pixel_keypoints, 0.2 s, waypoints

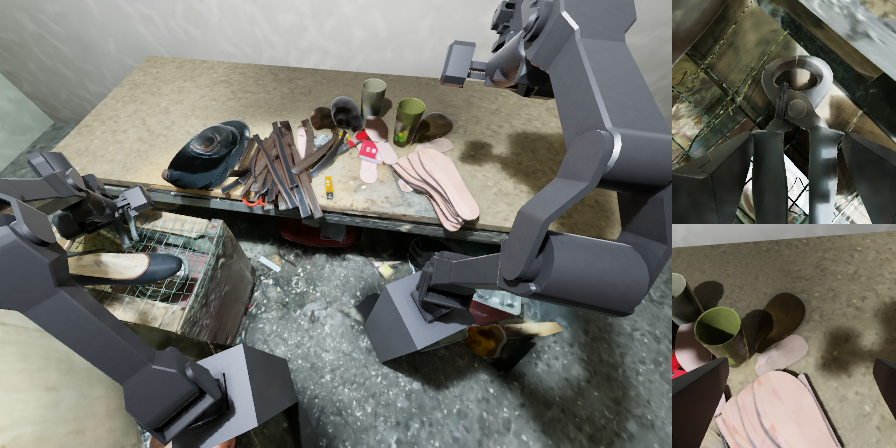R 287 -271 484, 20 -29 94, 97 22 -14, 85. L -571 -18 676, -30 15 94, 82 -46 34, 49. Camera 555, 0 -52 -86

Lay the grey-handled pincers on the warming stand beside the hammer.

R678259501619282501680294500 L261477504293487493282494514
